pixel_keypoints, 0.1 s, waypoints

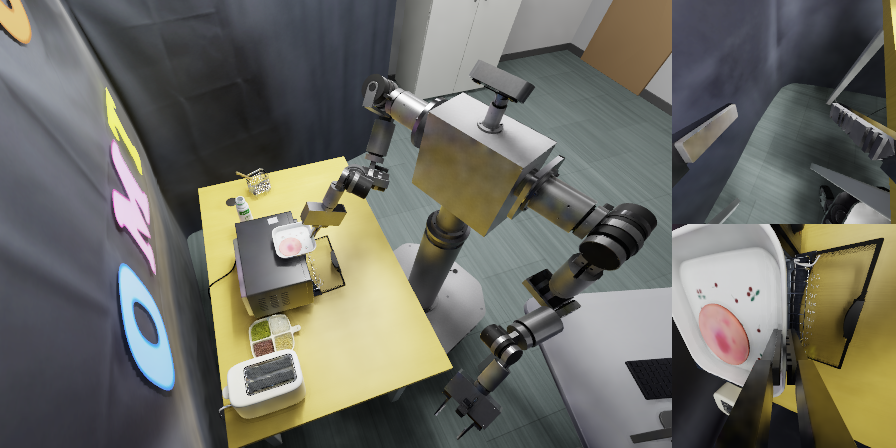R -87 40 1302, -38 66 65, 88 3 48, 4. L 345 610 1059, -56 80 22, -64 -58 50, 78. Base. Camera 1283, 0 -62 -79

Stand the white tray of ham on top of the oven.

R474488495462520498466519494 L637756502599777502625818502 B500500500
